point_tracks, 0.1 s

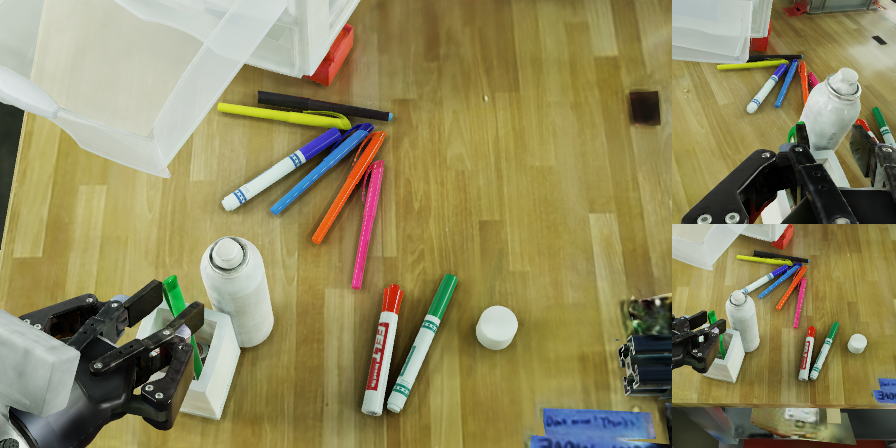R -126 63 696, 52 -46 72, 85 36 -38, 31. Camera 810, 0 -42 -91
0: (50.5, 402.7, 0.610)
1: (142.5, 294.3, 0.706)
2: (195.3, 321.2, 0.686)

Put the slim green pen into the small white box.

0: (8.7, 393.7, 0.562)
1: (112.2, 276.4, 0.657)
2: (167.8, 304.6, 0.638)
